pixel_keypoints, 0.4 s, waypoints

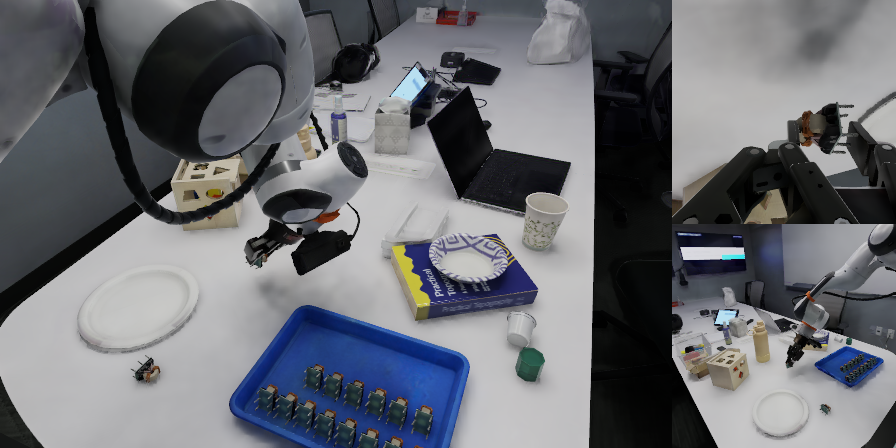R -160 65 928, -55 49 68, -64 28 -72, 40. Camera 641, -4 -83 -56

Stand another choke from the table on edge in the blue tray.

R437488407430553396424559426
